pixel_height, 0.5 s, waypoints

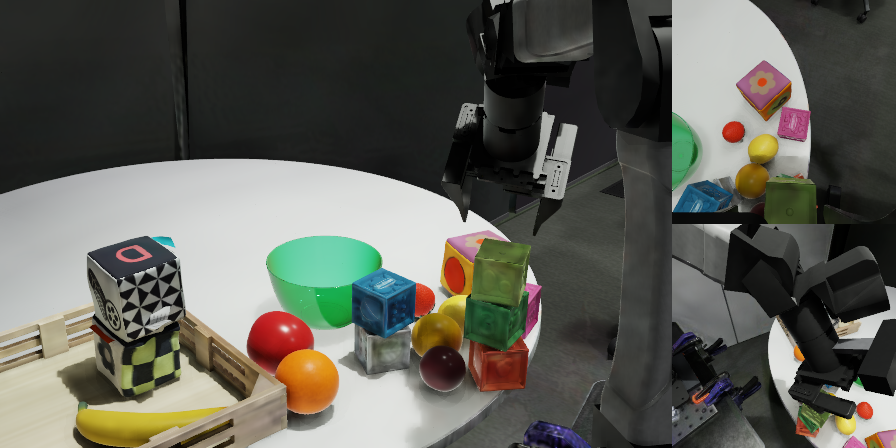R 181 372 849, 14 81 58, 94 7 -33, 74. Camera 570, 0 41 91, 100 0 0

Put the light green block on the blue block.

R501269141483503497500
